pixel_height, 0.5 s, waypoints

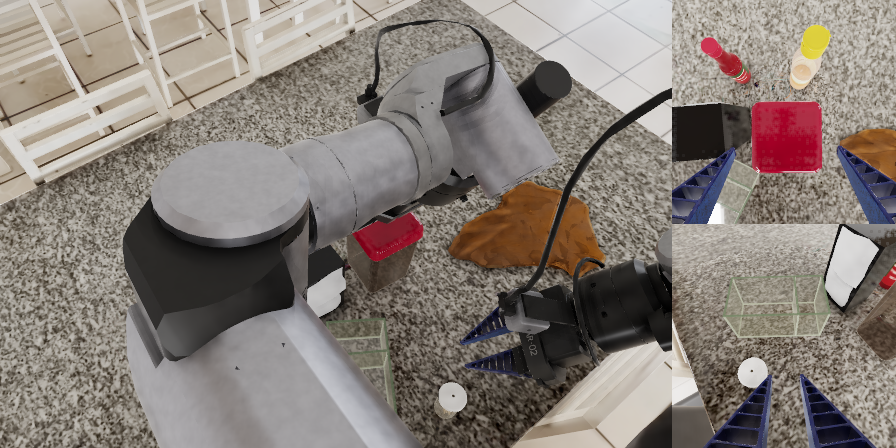R 176 664 230, -76 64 -5, -6 0 100, 30. L 72 579 405, -22 91 36, 85 0 52, 103. Camera 770, 0 84 55, 100 0 0

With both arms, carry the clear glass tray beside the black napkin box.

R466357102501500497501 L386209197498504499460
